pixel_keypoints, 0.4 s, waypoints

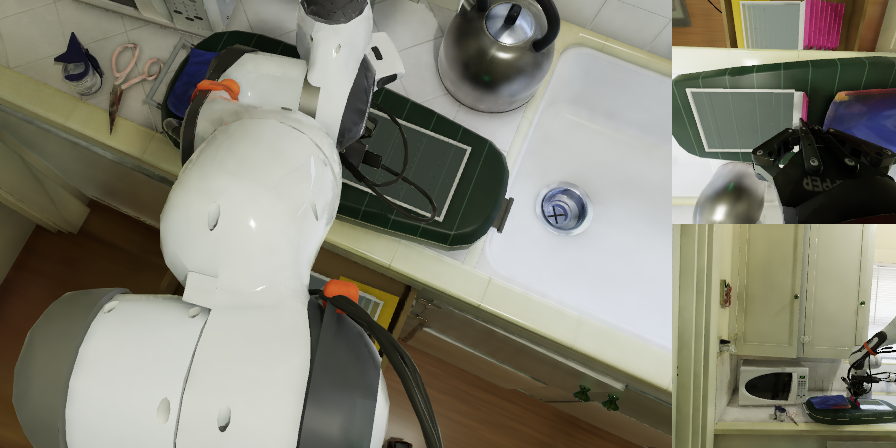R -2 -139 971, 0 28 96, -92 -38 11, 4. Camera 997, 0 -28 -96

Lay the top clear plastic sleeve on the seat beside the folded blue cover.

R500313498505371499494364498
